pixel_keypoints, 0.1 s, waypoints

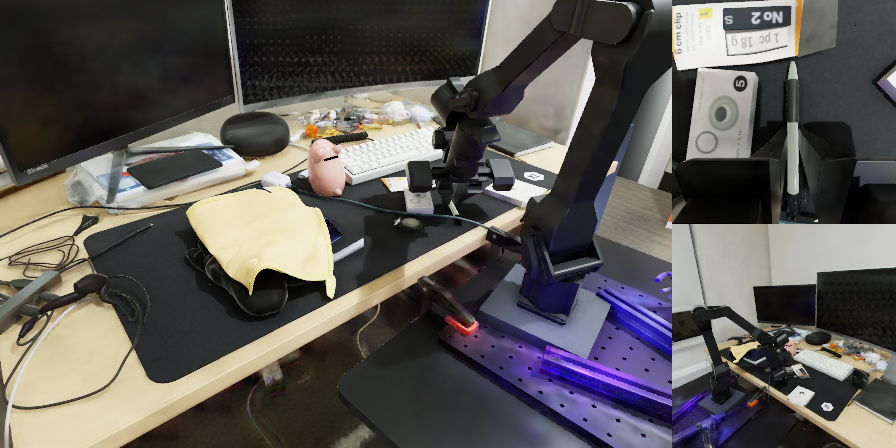R 223 -45 856, 0 59 81, 100 -2 2, 8. Camera 427, -1 -85 -52

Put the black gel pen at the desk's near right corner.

R632400490611461497621460497
